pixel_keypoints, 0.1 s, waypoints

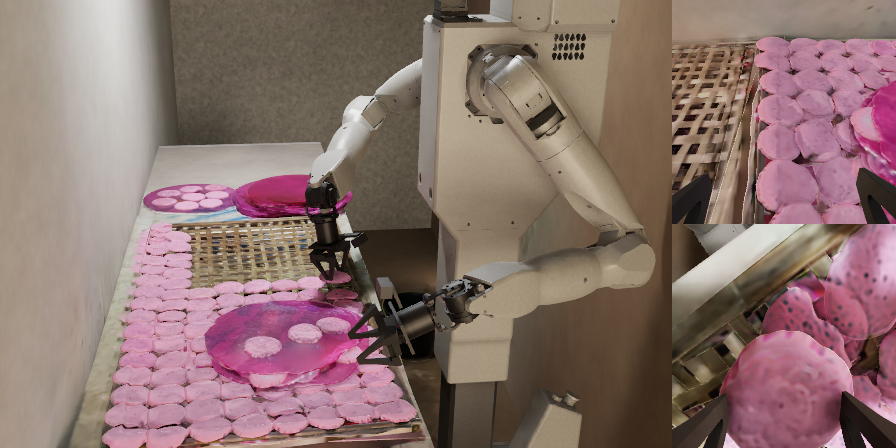R -4 128 2090, 18 95 24, -45 30 -84, 67. L 43 228 1504, -91 40 0, -15 -34 93, 89. Camera 909, 0 -94 -34

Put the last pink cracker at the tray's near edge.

R492507518508563517495579521 L581643499518662499528703499
